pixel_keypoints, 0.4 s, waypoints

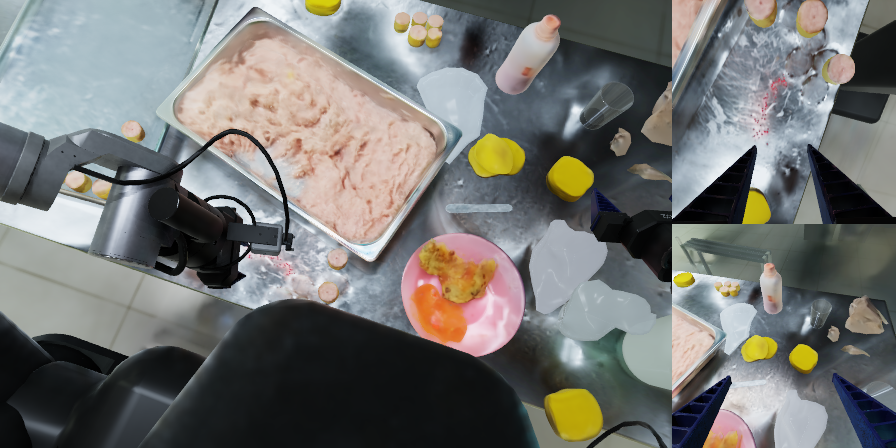R 404 -37 564, 5 -63 78, 100 7 -1, 103. L -158 61 719, 25 29 93, -4 96 -29, 52. Camera 807, 0 -28 -96

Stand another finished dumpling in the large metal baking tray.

L419593523438645517457595511
